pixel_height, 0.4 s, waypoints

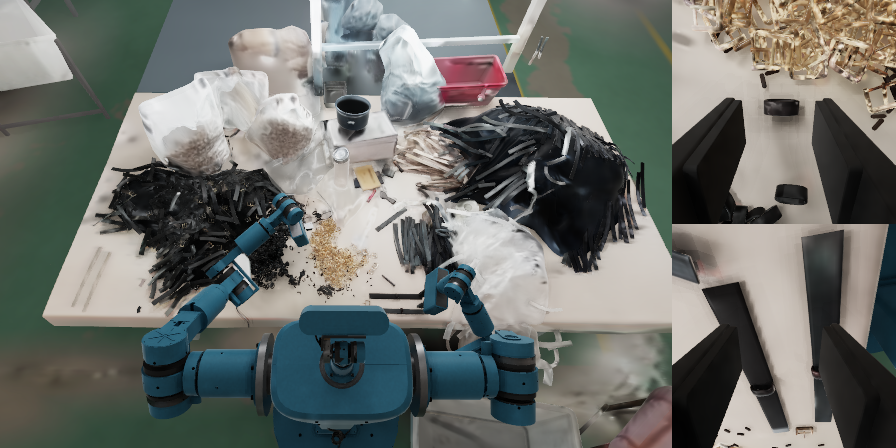R 330 1343 473, -25 97 5, -18 0 -98, 36. L -114 1347 735, 20 98 6, 31 0 -95, 31. Camera 1396, 1 86 51, 100 -1 0

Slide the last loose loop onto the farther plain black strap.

R408275058502563502499 L304238049500500500499
